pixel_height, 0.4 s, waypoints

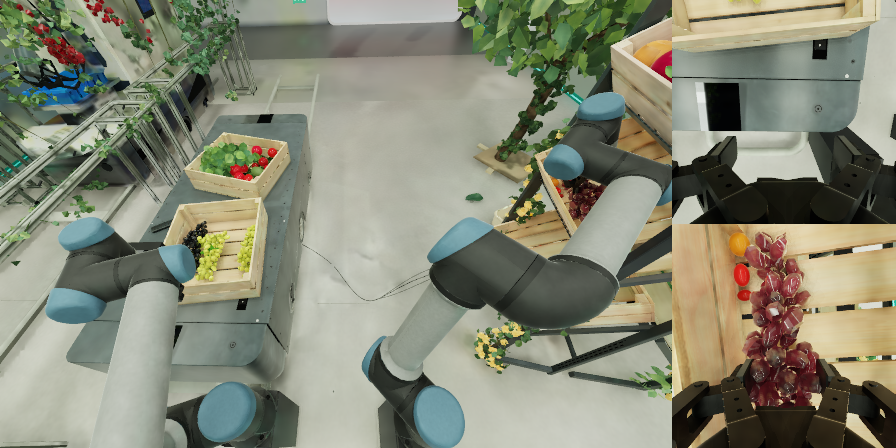R 737 534 578, 53 85 1, 83 -51 -23, 54. L -497 668 308, 1 100 -1, 100 -1 -1, 85. Camera 978, -2 76 65, 100 3 0

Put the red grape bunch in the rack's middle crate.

R590187444500500501529 L165298311
